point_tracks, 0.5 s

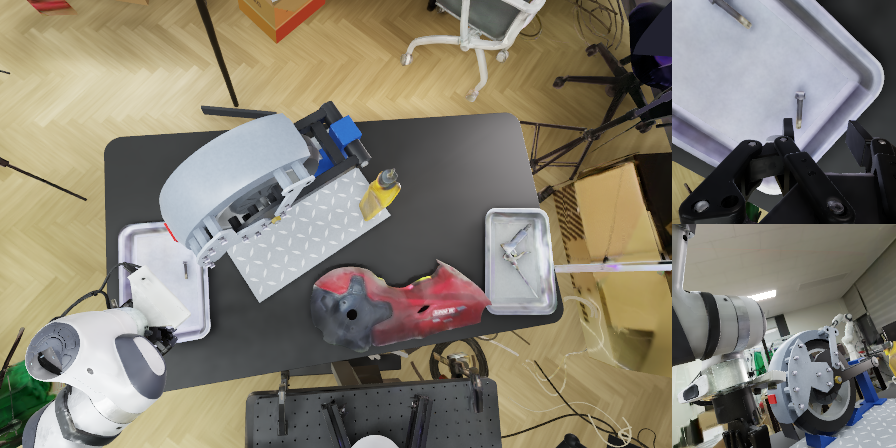R -402 232 741, -11 19 98, 69 72 -7, 49. Camera 904, 13 -17 -98
0: (138.4, 329.9, 0.624)
1: (154.5, 312.3, 0.744)
2: (173.8, 334.0, 0.739)

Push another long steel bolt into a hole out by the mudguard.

0: (138.5, 328.1, 0.629)
1: (153.4, 309.7, 0.747)
2: (173.2, 331.0, 0.745)
